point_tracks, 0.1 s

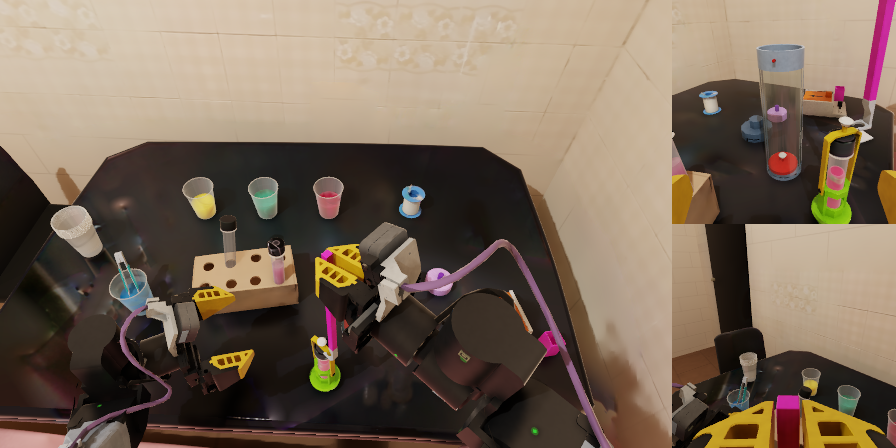R -8 41 467, -72 -58 39, 69 -55 46, 10. L -151 155 647, 91 -30 28, 41 70 -58, 93. Camera 788, 0 -64 -77
0: (415.2, 336.1, 0.421)
1: (319.1, 269.8, 0.461)
2: (338.1, 253.7, 0.474)
10: (155.0, 356.8, 0.613)
11: (247.2, 358.9, 0.614)
12: (226.7, 296.3, 0.679)

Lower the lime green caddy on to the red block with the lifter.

0: (415.4, 335.9, 0.421)
1: (322.5, 266.9, 0.463)
2: (335.3, 256.1, 0.472)
10: (155.0, 356.8, 0.613)
11: (247.3, 358.9, 0.614)
12: (226.6, 296.2, 0.679)
